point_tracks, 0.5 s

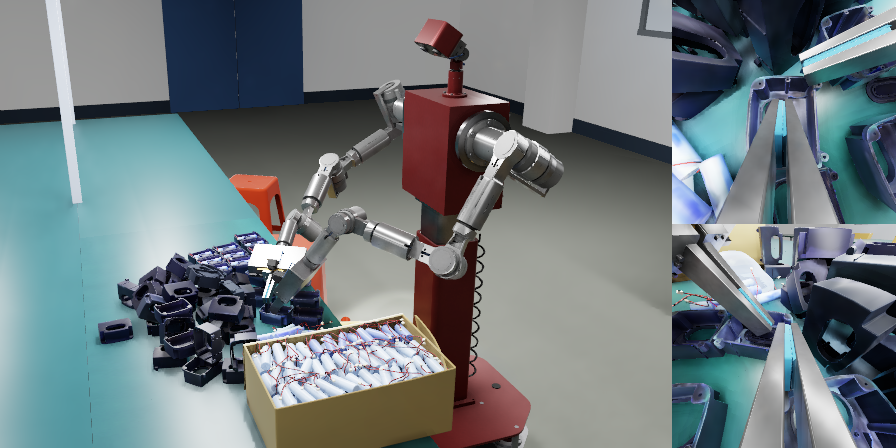R -176 186 1807, -18 69 -71, -98 -7 18, 0. L -151 210 1772, -53 70 47, 36 -32 88, 0. Camera 840, 0 -94 -34
0: (278.3, 262.9, 1.892)
1: (271.0, 297.3, 1.805)
2: (263.4, 296.6, 1.809)
10: (299.8, 275.8, 1.715)
11: (277.3, 306.1, 1.780)
12: (273.8, 309.5, 1.763)

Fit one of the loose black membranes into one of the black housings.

0: (278.9, 263.5, 1.891)
1: (271.4, 298.1, 1.805)
2: (263.9, 297.4, 1.809)
10: (299.9, 274.7, 1.720)
11: (277.5, 304.9, 1.786)
12: (274.0, 308.2, 1.768)
